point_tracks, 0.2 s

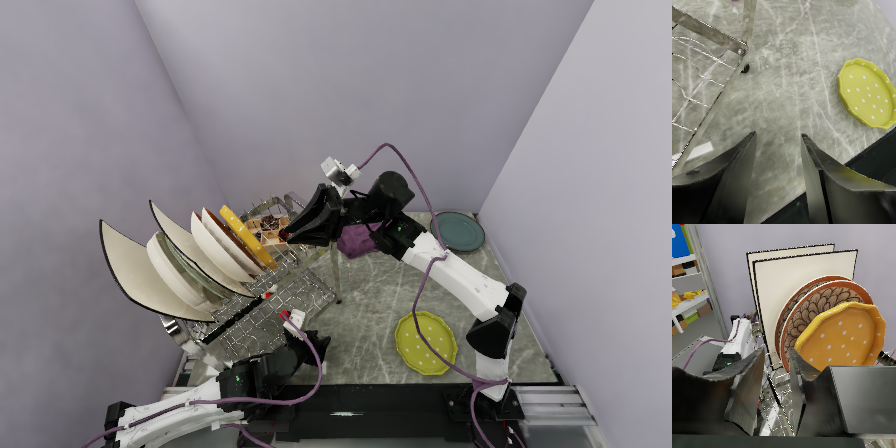R -83 13 495, -92 12 -37, -34 -70 63, 27. L -44 312 712, 53 -39 75, 83 8 -55, 44. Camera 880, -3 -67 -74
0: (349.1, 223.6, 0.539)
1: (296.4, 239.5, 0.480)
2: (290.9, 222.4, 0.509)
10: (292.2, 370.4, 0.622)
11: (329.7, 338.8, 0.694)
12: (311.4, 331.5, 0.729)

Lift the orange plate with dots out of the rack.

0: (340.1, 233.4, 0.574)
1: (288.5, 247.8, 0.522)
2: (285.1, 233.7, 0.558)
10: (292.2, 370.4, 0.621)
11: (329.7, 338.7, 0.694)
12: (311.4, 331.5, 0.729)
